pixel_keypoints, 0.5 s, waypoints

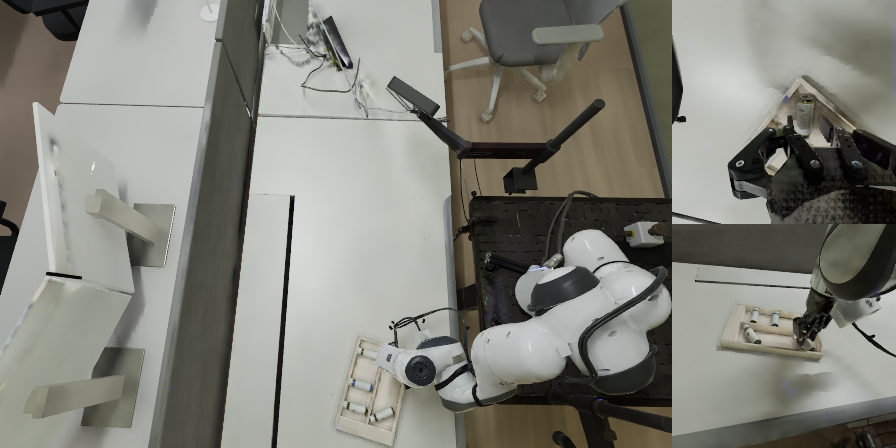R 195 452 1211, -1 31 95, 35 89 -28, 45. Camera 1325, 0 -30 -95

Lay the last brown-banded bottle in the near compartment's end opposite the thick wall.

R589719388576700399584728400
